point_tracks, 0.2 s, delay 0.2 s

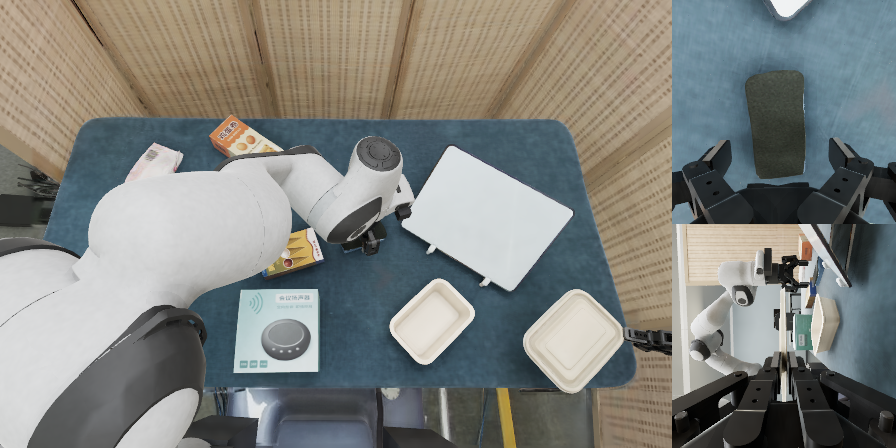R 560 211 675, -98 -19 7, -1 37 93, 6. L 56 18 840, -3 38 92, 30 89 -36, 85. Camera 839, 1 -37 -93
0: (698.7, 349.2, 0.667)
1: (637.6, 334.7, 0.663)
2: (626.9, 335.9, 0.687)
10: (365.1, 210.5, 0.729)
11: (367.2, 252.0, 0.821)
12: (352.9, 212.3, 0.859)

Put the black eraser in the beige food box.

0: (697.6, 348.7, 0.666)
1: (635.3, 334.5, 0.665)
2: (627.0, 335.4, 0.684)
10: (367.8, 213.7, 0.750)
11: (370.5, 253.4, 0.843)
12: (355.4, 214.7, 0.880)
